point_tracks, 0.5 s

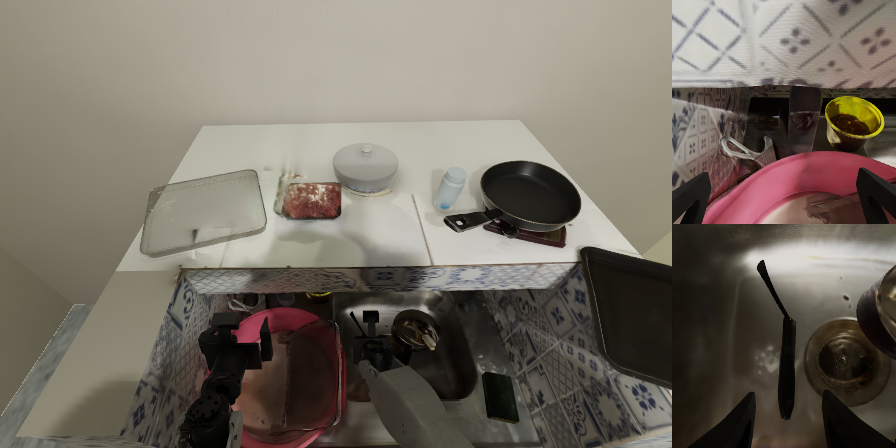R 96 354 886, 0 17 99, 100 -1 0, 41. L -197 215 648, -2 -43 90, 100 -1 2, 89. Base. Camera 1032, 0 -69 -72
0: (373.4, 354.3, 0.768)
1: (358.2, 343.9, 0.886)
2: (378.9, 343.7, 0.886)
10: (228.2, 372.2, 0.540)
11: (270.2, 323.0, 0.650)
12: (219.4, 324.1, 0.647)
base: (0.000, 0.000, 0.000)

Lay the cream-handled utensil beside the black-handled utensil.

0: (391.4, 349.4, 0.789)
1: (372.1, 339.6, 0.906)
2: (392.3, 337.0, 0.910)
10: (228.2, 372.2, 0.540)
11: (270.2, 323.1, 0.650)
12: (219.4, 324.2, 0.648)
base: (0.000, 0.000, 0.001)
